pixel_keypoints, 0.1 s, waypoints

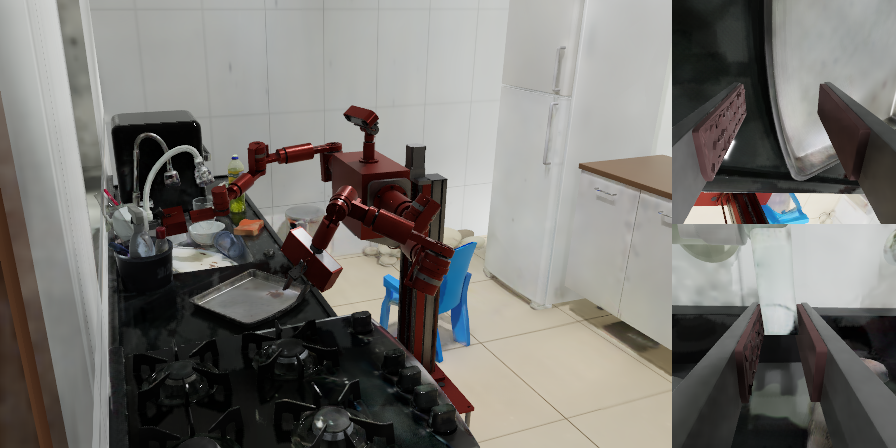R -685 16 2015, -94 21 -26, -32 -34 88, 18. L -115 184 1588, -39 72 58, -68 -65 35, 44. Base. Head 11 39. Camera 785, 0 -94 -34

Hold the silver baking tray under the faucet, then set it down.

R334497499299511501298506497 L476563489452598488466619491 B500500501 E499498
